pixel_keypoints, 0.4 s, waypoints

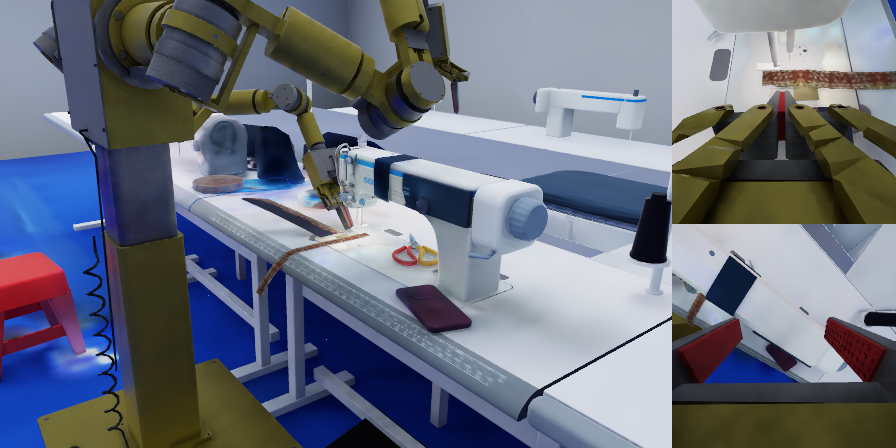R 187 -211 1111, 21 87 44, 94 -6 -34, 83. L 29 -4 1442, 36 90 -23, -82 19 -55, 0. Camera 476, 0 -95 -32

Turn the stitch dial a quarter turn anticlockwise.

R587246500570343500623333500 L485404511492469503512463519
